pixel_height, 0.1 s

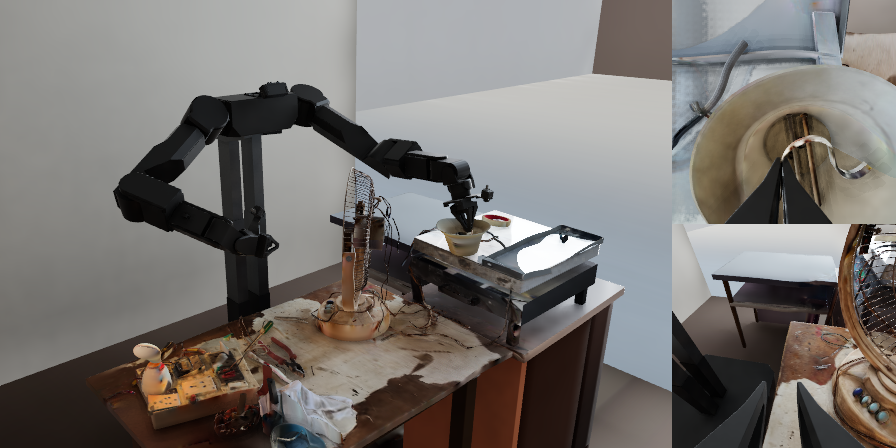R -185 681 1689, 58 34 74, 79 0 -61, 24. L 385 633 1698, 23 94 -26, -74 0 -67, 2. Camera 904, 0 34 94, 100 0 0

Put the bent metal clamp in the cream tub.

R273245223500500500501 L470232259501499501498
